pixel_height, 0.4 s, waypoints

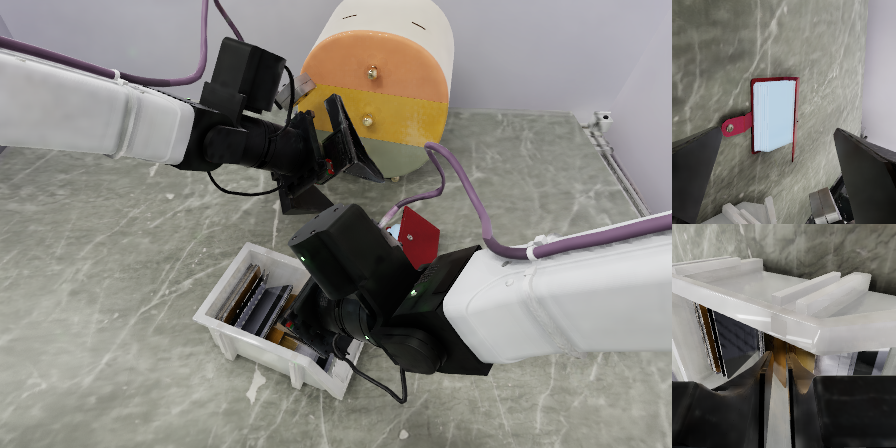R -44 462 249, -43 73 53, 72 63 -28, 13. L 30 401 420, 74 55 39, 64 -76 -14, 92. Camera 501, 2 75 66, 100 -3 0

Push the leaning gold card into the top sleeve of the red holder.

R285318046500500503501 L350189100500500500501
